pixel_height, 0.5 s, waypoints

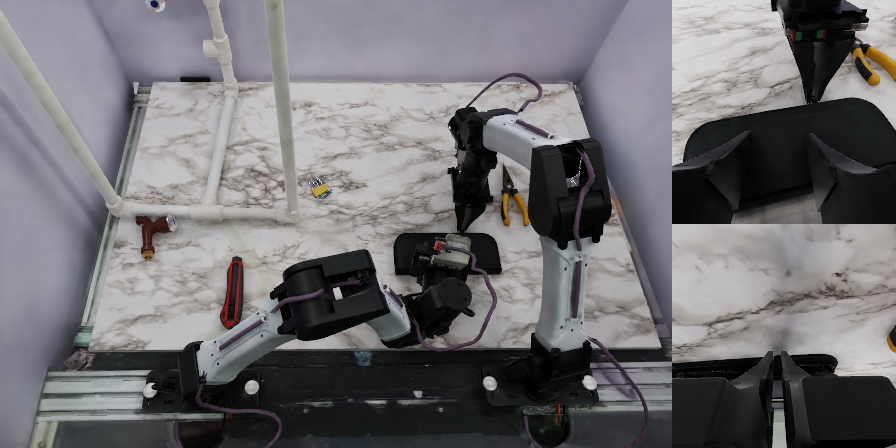R 287 925 542, 0 99 -13, 100 -1 -7, 9. L 225 900 465, 21 9 97, 98 -3 -21, 54. Camera 942, 1 86 50, 100 -1 0

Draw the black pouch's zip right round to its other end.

R437224018499491500491 L439253032497503504501
